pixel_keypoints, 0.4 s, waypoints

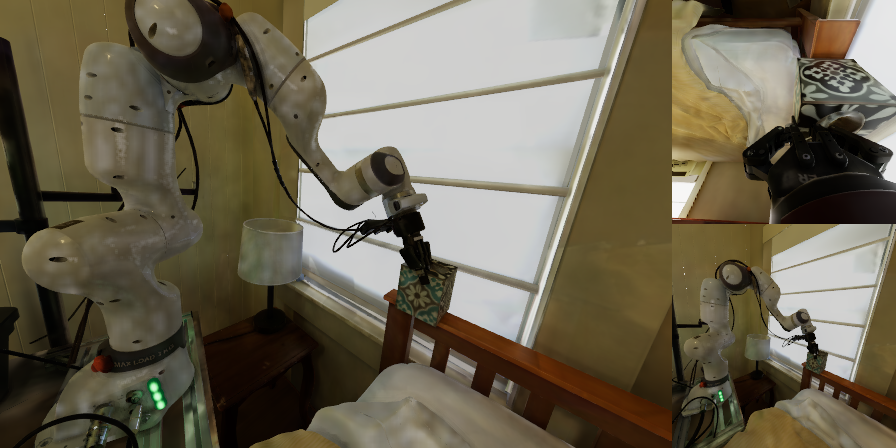R 222 134 529, 27 95 -16, 67 -6 74, 19. Camera 450, 8 -97 -22

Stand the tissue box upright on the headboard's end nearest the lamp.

R574512500584587478594576520
